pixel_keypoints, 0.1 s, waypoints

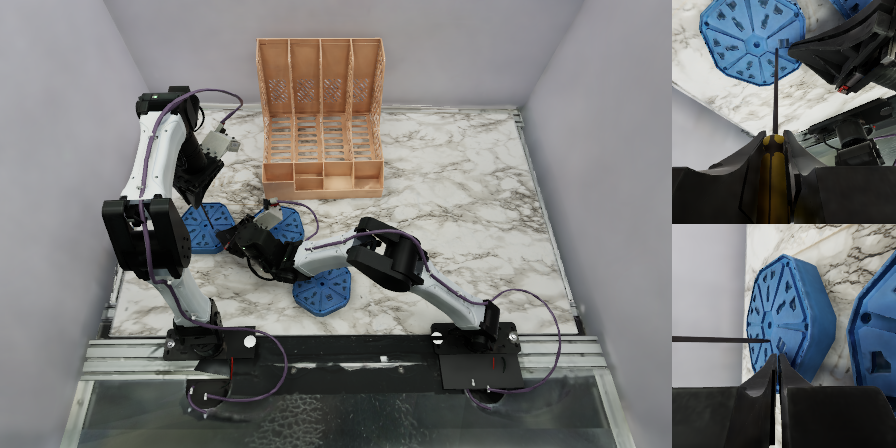R -283 26 1029, -64 -47 61, 49 36 79, 0. L -315 -55 912, 2 49 87, 85 46 -27, 17. Camera 967, 3 -48 -88

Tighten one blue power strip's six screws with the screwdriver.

R413554504387515505392519505 L364404507385451514377456498
